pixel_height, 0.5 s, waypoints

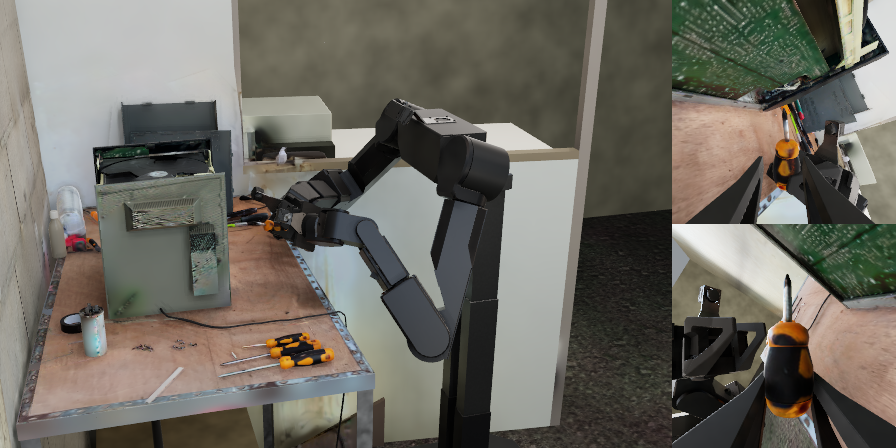R -130 664 1771, -15 12 -98, -55 82 18, 30. L -129 627 1705, -78 19 60, 18 -85 50, 30. Base. Camera 783, 0 34 94, 100 0 0

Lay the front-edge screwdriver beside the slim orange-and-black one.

R281231119500500500470 L259225145508498492499 B500500501
